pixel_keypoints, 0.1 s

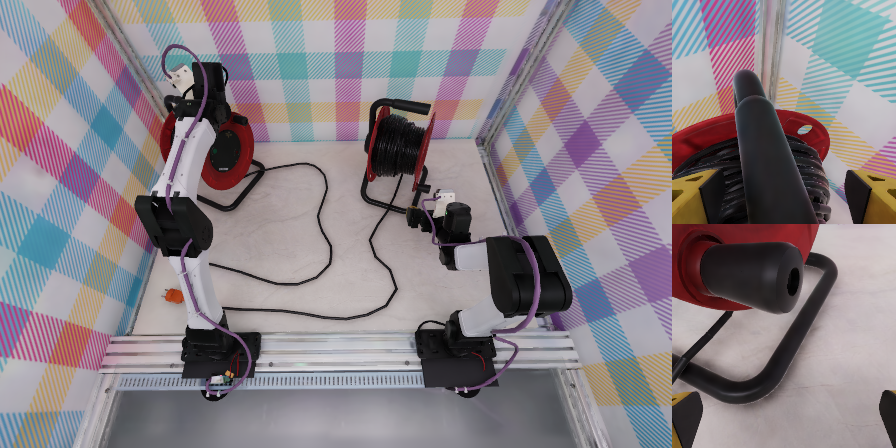R 284 -47 933, -11 -53 84, 99 -5 10, 94. L -384 -323 814, -62 -36 69, 68 -69 25, 63. Camera 858, -1 -50 -86

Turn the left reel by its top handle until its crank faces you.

R607509500 L374330504373310505347339503
